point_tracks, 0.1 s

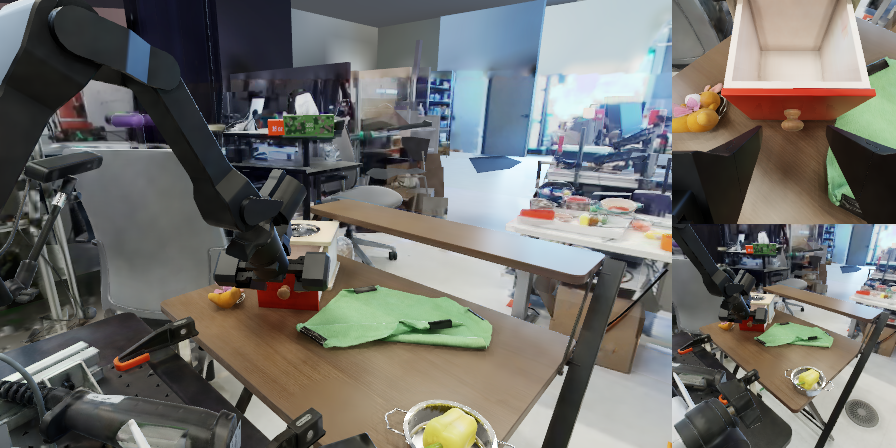R -99 114 706, 8 54 84, 99 3 -11, 59. Camera 368, 0 -96 -28
0: (265.8, 255.9, 0.605)
1: (259.9, 286.0, 0.710)
2: (302.6, 288.1, 0.701)

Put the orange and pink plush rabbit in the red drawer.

0: (243.8, 238.6, 0.600)
1: (240.4, 272.2, 0.705)
2: (286.7, 274.8, 0.694)
